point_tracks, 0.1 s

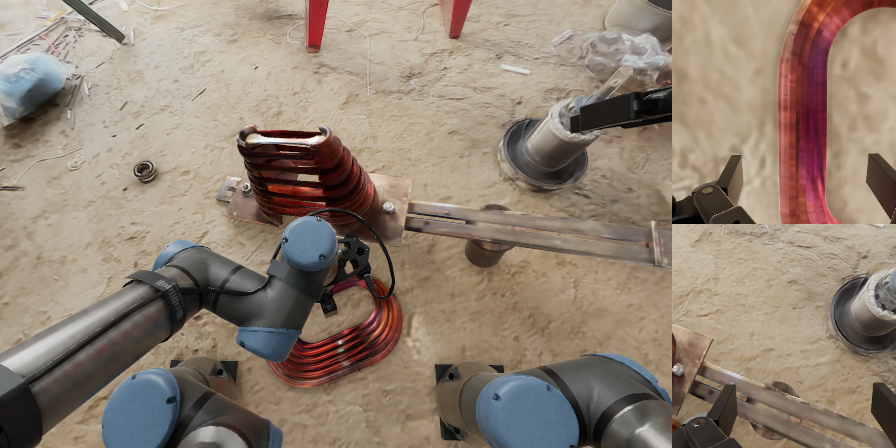R 347 -131 424, -4 -9 99, 99 -12 3, 88. L -33 139 731, 1 37 93, 35 87 -35, 82. Camera 773, -1 -37 -93
0: (718.7, 93.9, 0.305)
1: (566.3, 126.1, 0.423)
2: (647.4, 117.3, 0.426)
10: (317.5, 274.3, 0.620)
11: (328.9, 308.9, 0.713)
12: (313.3, 265.8, 0.749)

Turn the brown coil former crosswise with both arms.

0: (729.3, 103.7, 0.314)
1: (575.1, 143.5, 0.429)
2: (648.6, 124.9, 0.438)
10: (295.3, 264.6, 0.582)
11: (314.7, 301.9, 0.676)
12: (290.8, 258.0, 0.711)
